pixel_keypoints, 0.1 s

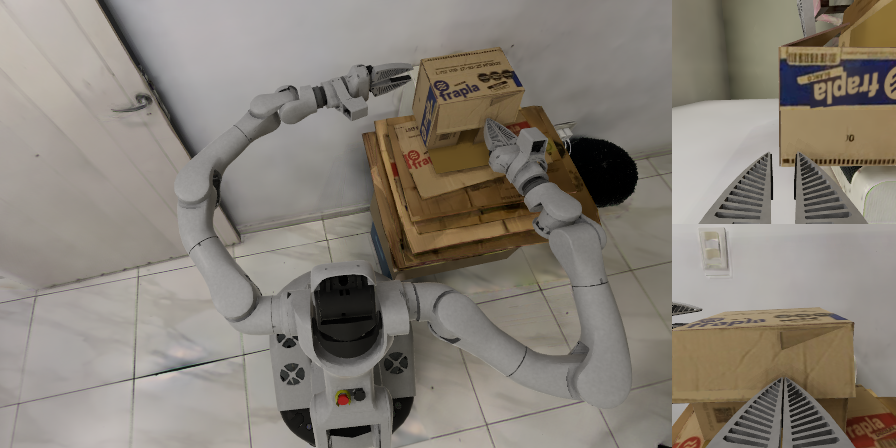R 415 -272 970, -16 -76 63, 99 -15 8, 0. L 194 -414 983, 95 -30 11, 4 44 90, 27. Camera 1735, -1 -46 -89

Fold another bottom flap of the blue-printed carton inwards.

R671391501648349500655347500 L529293500569288504571263496
